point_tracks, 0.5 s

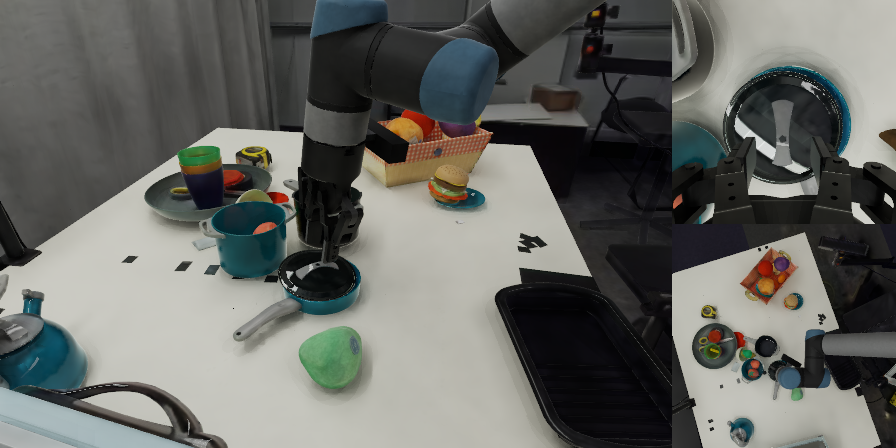R -19 23 606, -12 84 53, 48 51 -71, 40. Camera 403, -1 -87 -49
0: (331.8, 161.2, 0.543)
1: (312.2, 229.7, 0.628)
2: (332.3, 253.4, 0.585)

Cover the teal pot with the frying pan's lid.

0: (328.9, 181.4, 0.557)
1: (310.1, 245.6, 0.642)
2: (329.7, 270.0, 0.600)
